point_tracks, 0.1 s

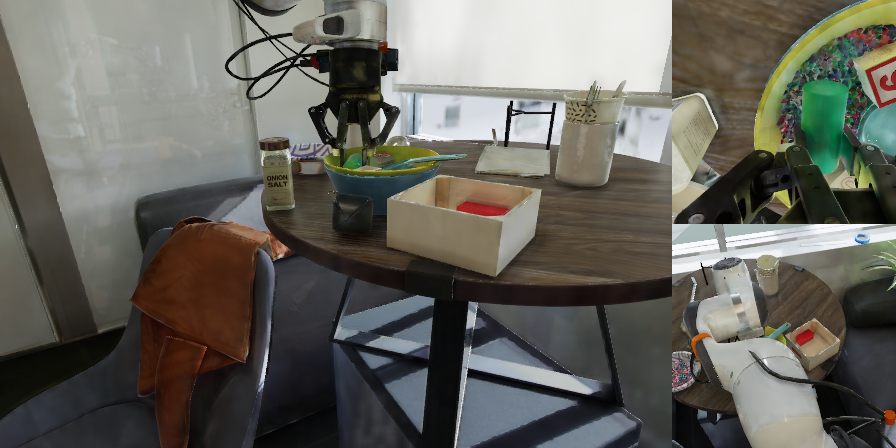R 27 -89 630, 0 97 25, 98 5 -17, 29. Camera 215, -5 -93 -37
0: (354.9, 83.0, 0.600)
1: (338.0, 165.4, 0.634)
2: (369.5, 166.1, 0.626)

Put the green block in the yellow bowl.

0: (354.2, 84.7, 0.604)
1: (348.8, 166.6, 0.638)
2: (361.9, 166.6, 0.634)
